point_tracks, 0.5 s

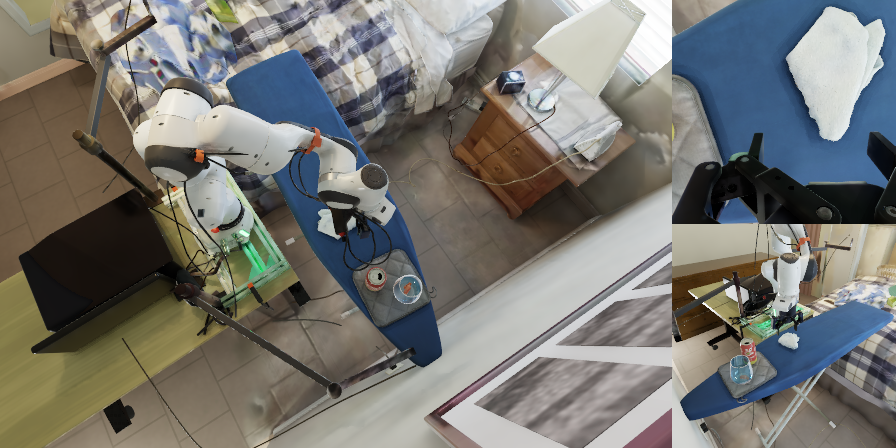R 68 -10 1231, -8 30 95, -22 -93 28, 87. Camera 1271, 0 -30 -95
0: (361.6, 208.7, 1.117)
1: (360.4, 236.3, 1.216)
2: (352.6, 206.1, 1.246)

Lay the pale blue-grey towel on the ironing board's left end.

0: (351.5, 199.1, 1.145)
1: (355.3, 226.5, 1.244)
2: (344.6, 198.3, 1.275)
